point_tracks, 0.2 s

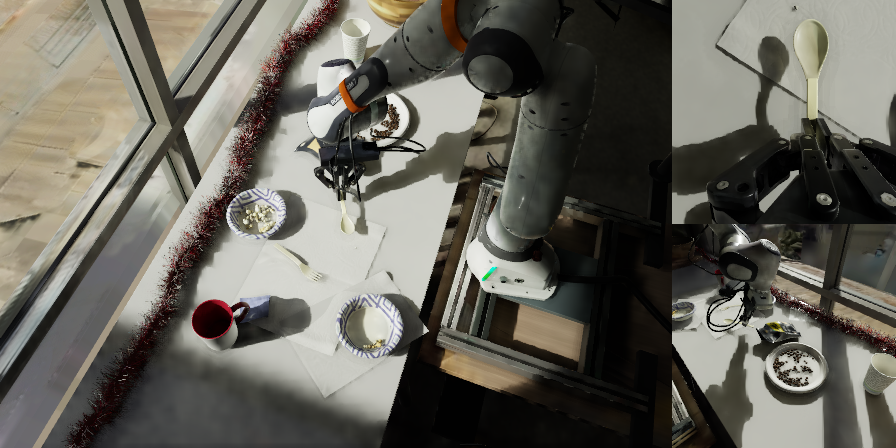R 13 -74 1372, 4 80 59, -98 15 -13, 9. Camera 1179, 1 -51 -86
0: (339.3, 153.4, 1.301)
1: (346.7, 194.1, 1.374)
2: (335.5, 195.6, 1.370)

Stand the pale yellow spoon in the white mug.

0: (331.6, 150.3, 1.208)
1: (335.2, 188.0, 1.299)
2: (327.2, 189.4, 1.295)
